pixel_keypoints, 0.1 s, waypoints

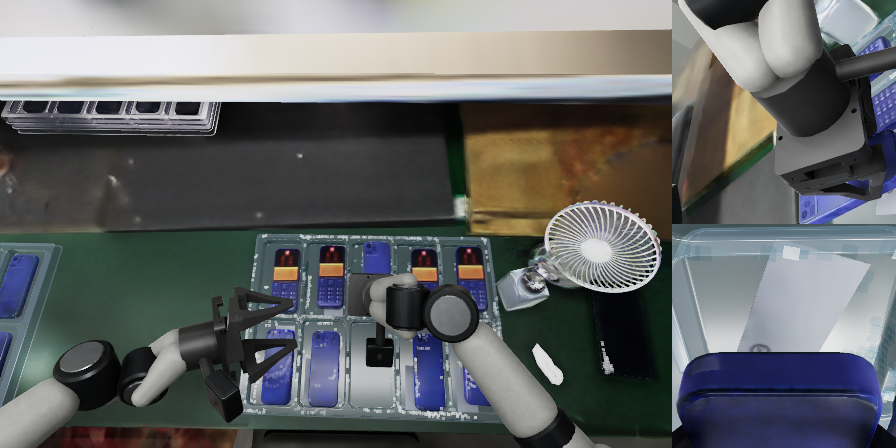R 73 119 714, 4 6 100, -100 -2 4, 51. L -68 139 545, 95 -16 26, 2 87 48, 71. Camera 772, -3 -39 -92

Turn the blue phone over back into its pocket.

R544612536555599530523598530 L360685504453690507448612505
